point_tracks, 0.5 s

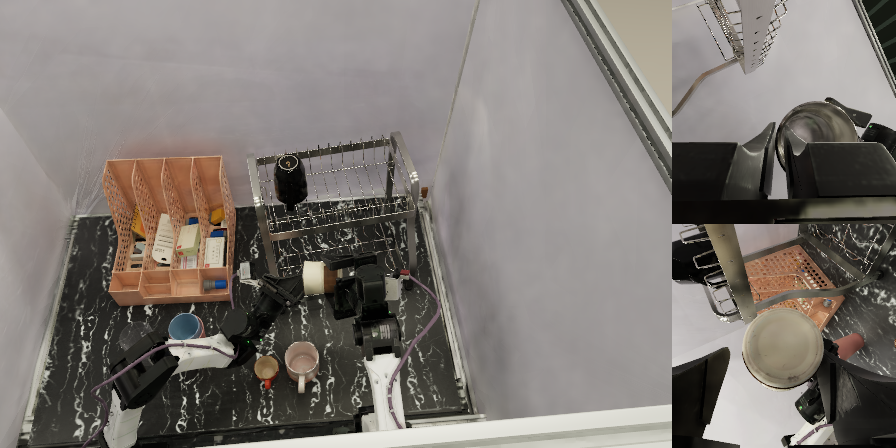R -13 115 1206, -31 -39 87, 6 90 43, 88. L -62 116 1253, 55 -83 3, -14 -13 -98, 7. Camera 1419, 0 -57 -82
0: (347.4, 303.2, 1.102)
1: (328.3, 254.0, 1.183)
2: (331.6, 295.7, 1.229)
10: (280.8, 317.5, 1.249)
11: (308.3, 273.9, 1.240)
12: (310.4, 274.3, 1.266)

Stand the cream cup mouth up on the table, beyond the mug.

0: (356.0, 318.8, 1.066)
1: (334.7, 268.0, 1.148)
2: (343.5, 309.4, 1.196)
10: (278.1, 317.7, 1.252)
11: (308.9, 276.1, 1.248)
12: (309.8, 276.3, 1.268)
